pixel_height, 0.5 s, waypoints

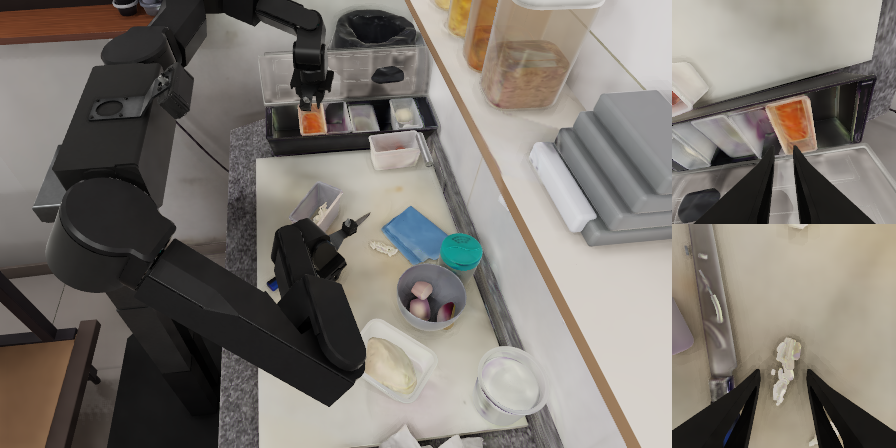R -18 893 608, 20 96 19, 65 1 -76, 46. L -57 742 1040, 2 98 17, -99 0 15, 19. Camera 922, 0 77 64, 100 0 0

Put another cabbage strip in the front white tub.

R329272025500500500488 L315104180500500500501
